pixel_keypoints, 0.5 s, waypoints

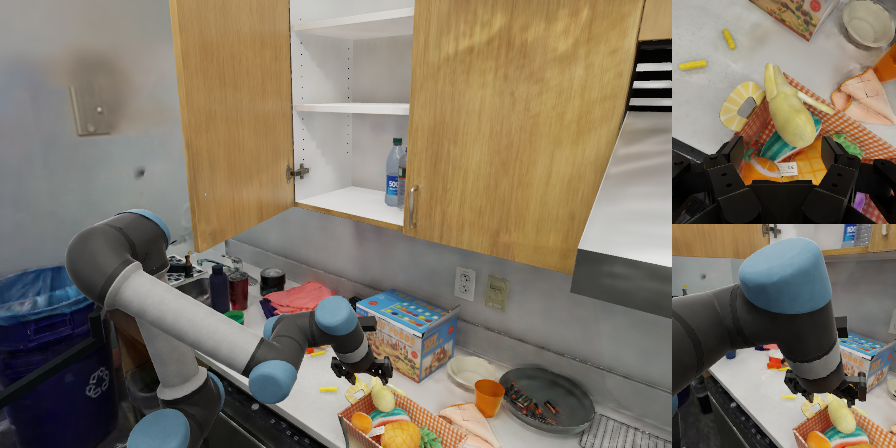R 79 377 1031, 28 70 66, 95 -10 -30, 69. Camera 873, 0 -95 -30

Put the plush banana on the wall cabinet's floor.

R532714487525748490561740499
